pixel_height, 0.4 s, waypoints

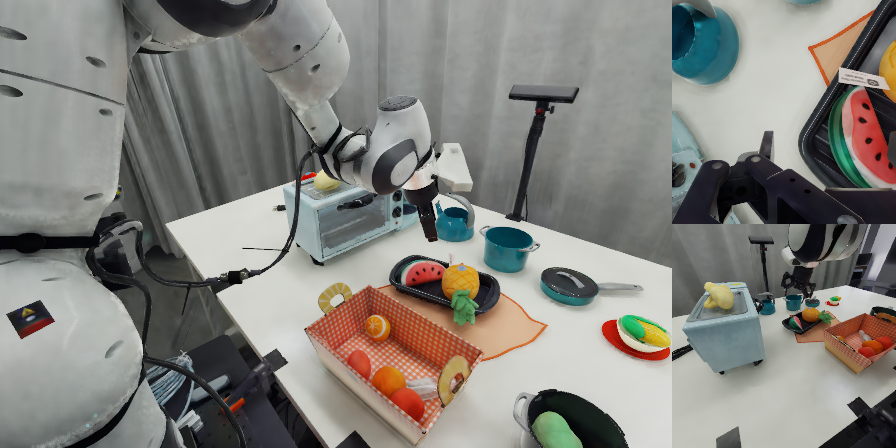R 201 411 708, 30 91 28, -7 32 -95, 84. Camera 561, -4 48 88, 100 8 0

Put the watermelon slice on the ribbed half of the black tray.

R427227159497500503501
